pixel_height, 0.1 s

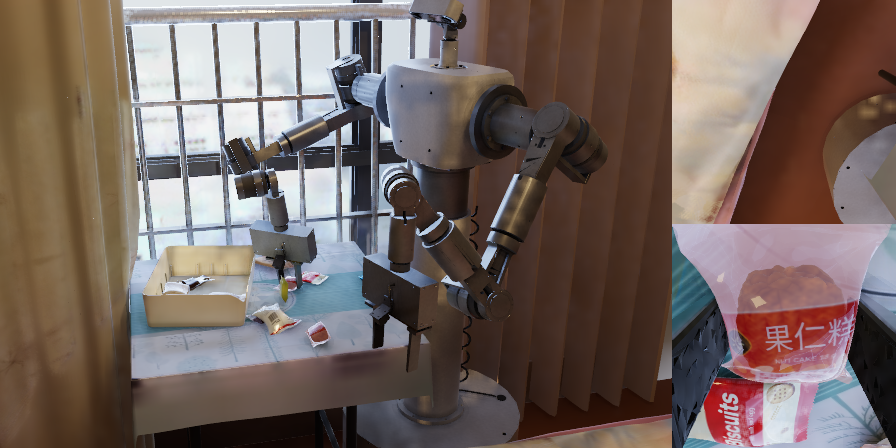R -121 840 1855, 11 97 24, -92 0 40, 45. L 112 724 1272, -3 100 0, -57 -2 82, 94. Camera 860, 0 34 94, 100 0 0

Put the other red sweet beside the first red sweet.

R293275036500500500493 L395353135500500500500
